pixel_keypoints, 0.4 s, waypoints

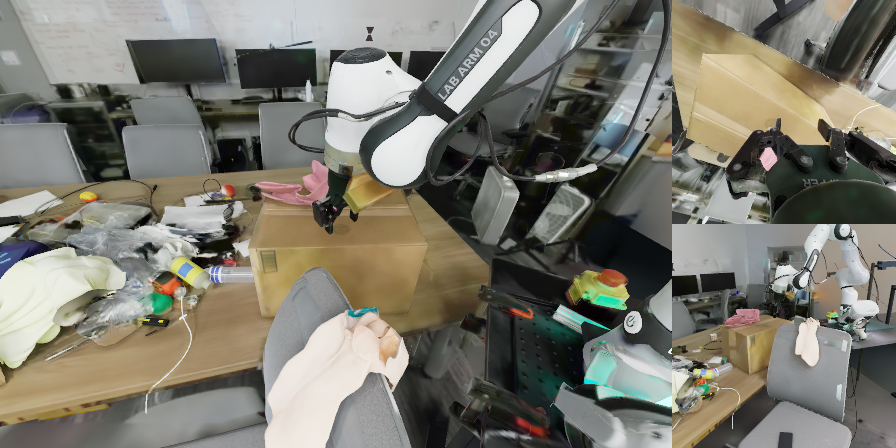R 12 0 637, -8 66 75, -79 41 -44, 63. Camera 764, 3 -81 -59

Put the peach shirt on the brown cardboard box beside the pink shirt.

R536455526543530459507534463
